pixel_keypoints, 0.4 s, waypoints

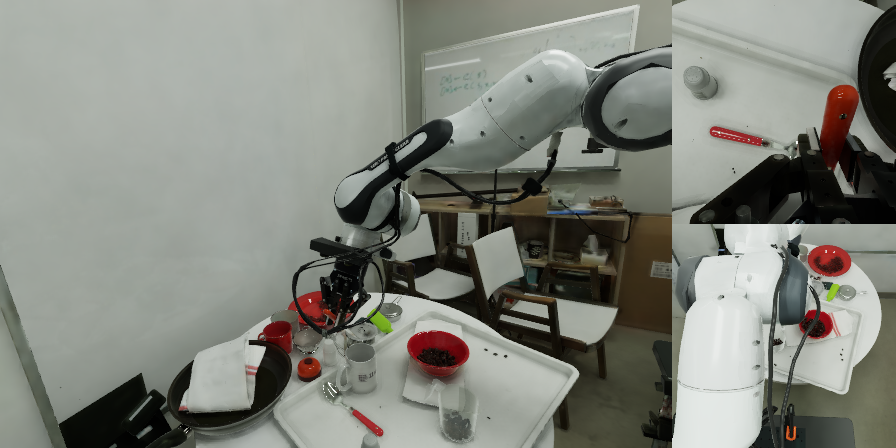R -4 220 734, -29 96 -5, -81 -22 55, 15. Camera 639, -7 -96 -26

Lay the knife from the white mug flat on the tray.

R515599448510679483501676461
